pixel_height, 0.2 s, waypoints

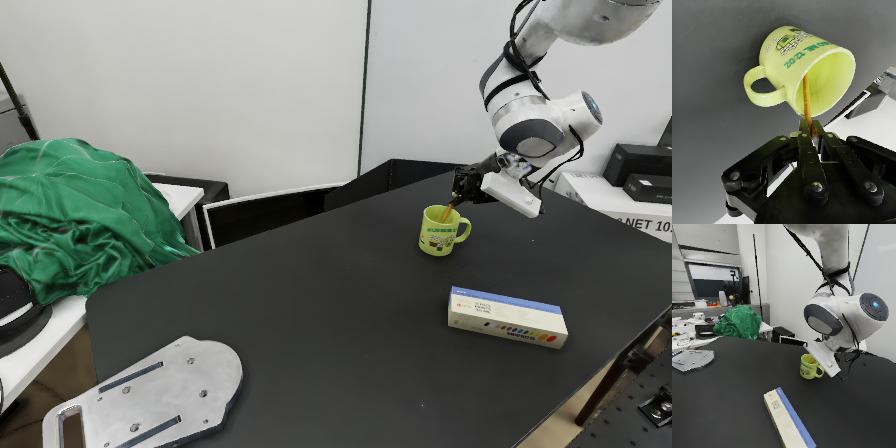R 300 469 807, -43 80 42, -88 -48 2, 9. Camera 588, 1 56 83, 100 -2 0

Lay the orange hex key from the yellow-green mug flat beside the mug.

R455199122500500500491
